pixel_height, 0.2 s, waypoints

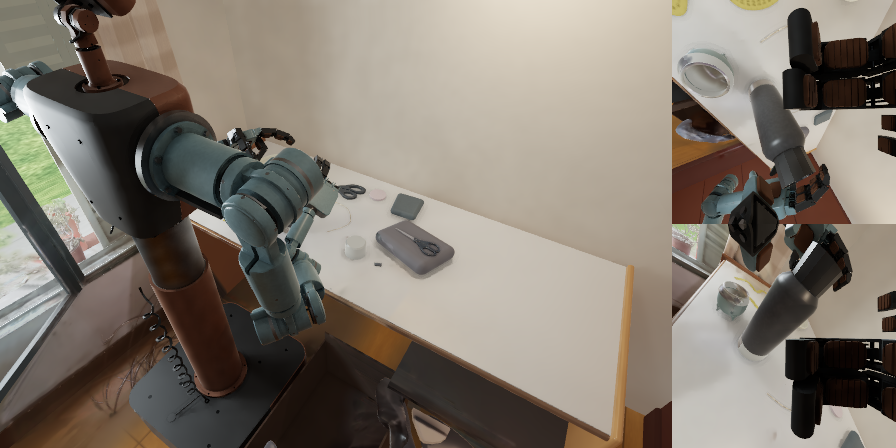R -111 709 964, -55 67 50, -67 0 -74, 143, tips -78 -43 124, -123 -201 95, -100 -217 87, -14 -81 61, 5 -92 52. L -227 684 1090, 48 62 -62, 65 22 72, 142, tips -79 48 120, -116 206 91, -91 220 85, -12 82 61, 8 92 52. Camera 928, 0 67 75, 100 0 0

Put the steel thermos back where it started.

R300188218500500500502t501500500i500500500m500500500r500500501l500500501 L268158245500500500503t500500500i500499501m500499501r500500501l500500500
